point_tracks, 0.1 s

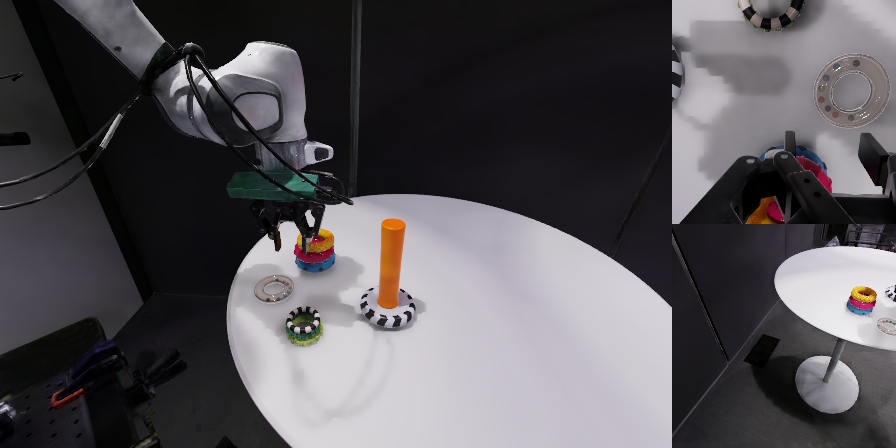R -89 46 589, 1 88 48, -99 -6 14, 53. Camera 428, -2 -88 -48
0: (286.1, 191.1, 0.531)
1: (309.4, 248.0, 0.584)
2: (274.2, 245.4, 0.594)

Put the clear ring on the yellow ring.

0: (277.2, 192.7, 0.515)
1: (302.4, 251.0, 0.567)
2: (266.4, 248.6, 0.577)
